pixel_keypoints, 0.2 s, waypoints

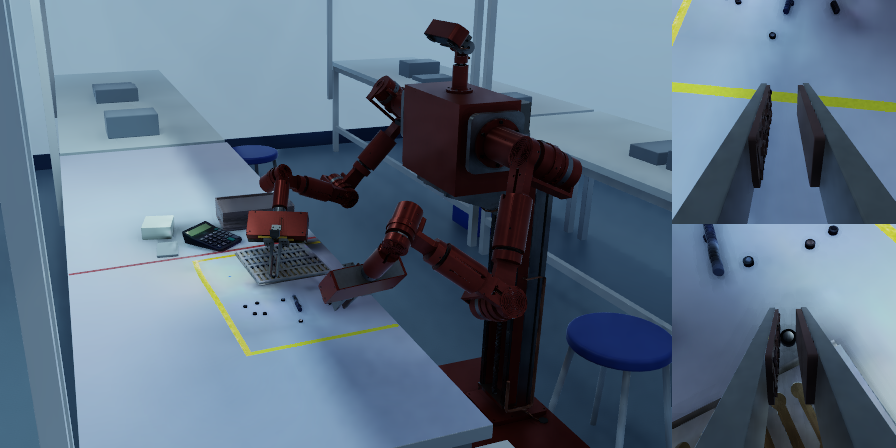R -165 125 1986, -5 89 -45, -100 -3 7, 9. L 10 173 1631, -34 45 83, 88 -16 45, 15. Camera 839, 0 -94 -34

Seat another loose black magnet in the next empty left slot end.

R448499530447557531439557532 L524587500512616501497622499
